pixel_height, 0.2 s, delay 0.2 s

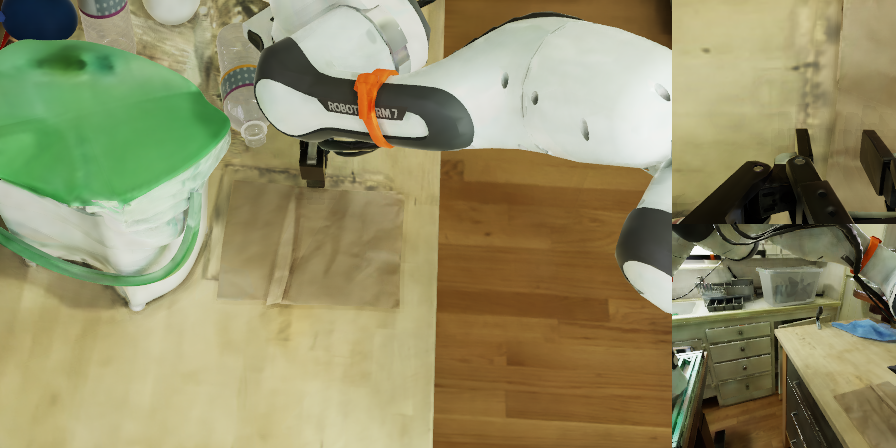R -20 1102 893, 0 100 0, -7 0 -100, 36. Camera 1139, 0 81 59, 100 0 0

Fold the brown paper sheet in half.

R318175027500500500499
